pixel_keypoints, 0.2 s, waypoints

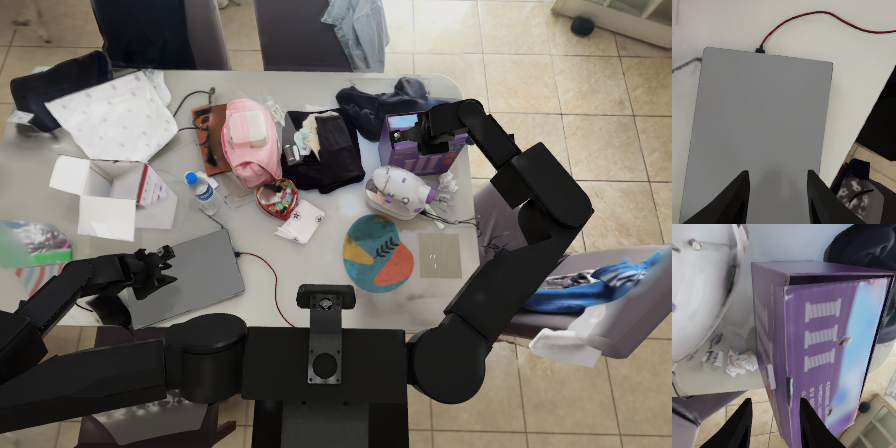R 228 -213 1029, -3 5 100, -12 -99 4, 29. L -410 122 974, 38 10 92, 48 83 -29, 34. Camera 1172, 0 -32 -95

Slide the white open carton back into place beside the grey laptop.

R601360473589395477586362476 L293575500340590499331558501
